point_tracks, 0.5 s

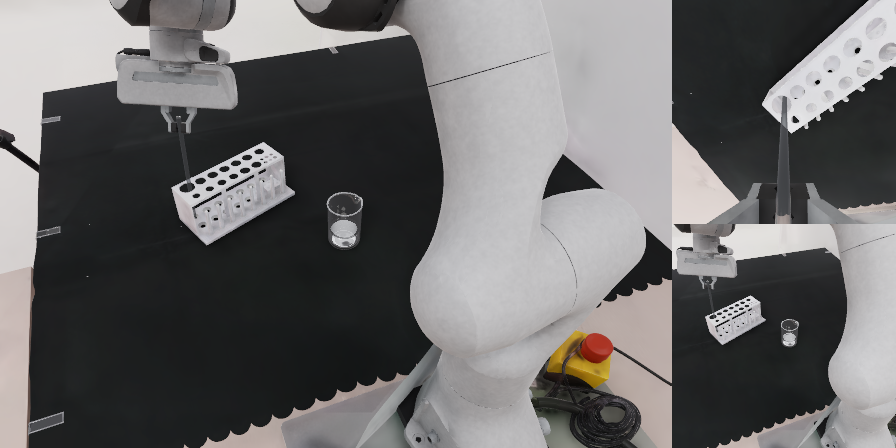R -279 -174 897, -6 95 31, 100 4 8, 7. Camera 742, 2 -71 -71
0: (177.4, 55.6, 0.860)
1: (171.8, 125.9, 0.896)
2: (187.4, 126.8, 0.898)

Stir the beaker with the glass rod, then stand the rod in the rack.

0: (177.5, 57.2, 0.863)
1: (160.3, 126.7, 0.896)
2: (198.9, 128.8, 0.901)
